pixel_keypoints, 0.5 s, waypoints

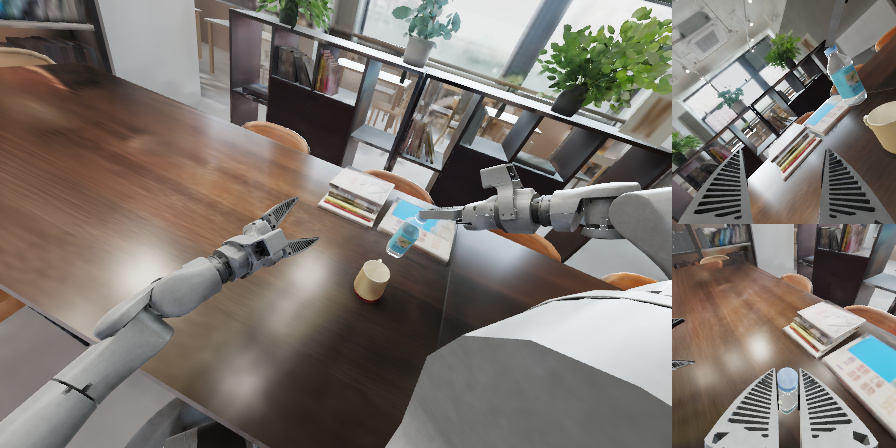R 241 -28 704, -58 -1 82, 81 -16 57, 27. L -81 -10 690, 56 -38 74, 43 89 14, 104. Base. Head -27 41. Camera 649, 23 -76 -61

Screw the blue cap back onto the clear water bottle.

R658499508607509515611506494 L432525491478529493456459491 B500500500
